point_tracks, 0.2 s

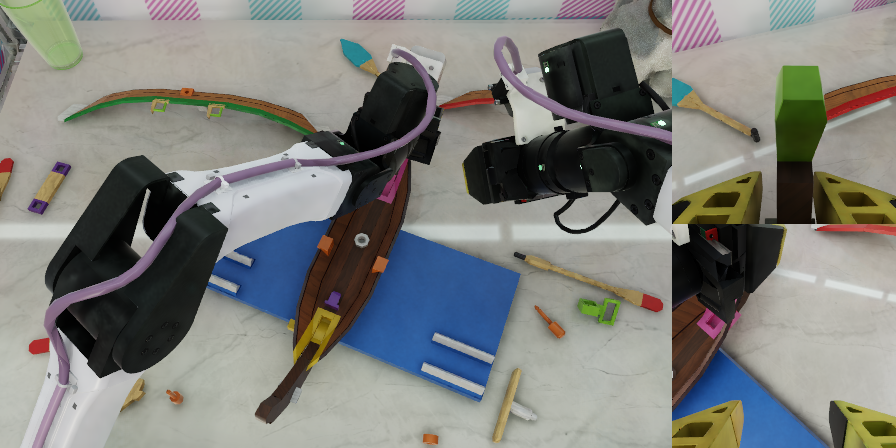R 182 -59 649, -24 -3 97, 95 -21 23, 43. L 106 -155 776, 36 -47 81, 92 34 -21, 25. Camera 714, -2 -46 -89
0: (564.7, 163.2, 0.533)
1: (472.9, 176.5, 0.642)
2: (522.8, 165.8, 0.656)
10: (389.6, 139.9, 0.680)
11: (430.9, 113.5, 0.772)
12: (399.1, 103.5, 0.781)

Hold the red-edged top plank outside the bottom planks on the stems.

0: (564.5, 163.2, 0.533)
1: (472.4, 176.5, 0.642)
2: (523.2, 165.7, 0.657)
10: (389.4, 136.5, 0.671)
11: (432.0, 109.6, 0.763)
12: (399.5, 99.2, 0.772)
